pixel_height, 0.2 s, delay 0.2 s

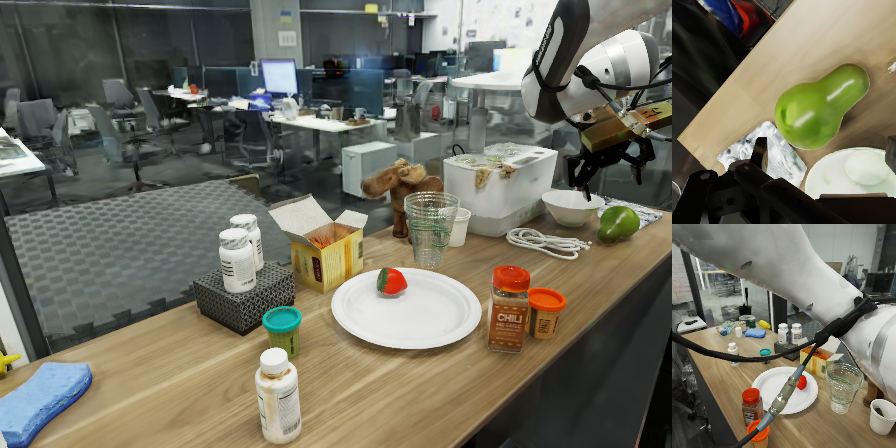R 523 278 811, 37 92 9, -93 36 9, 82. Camera 376, -1 37 93, 100 4 0

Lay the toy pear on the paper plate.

R613199082509496497501
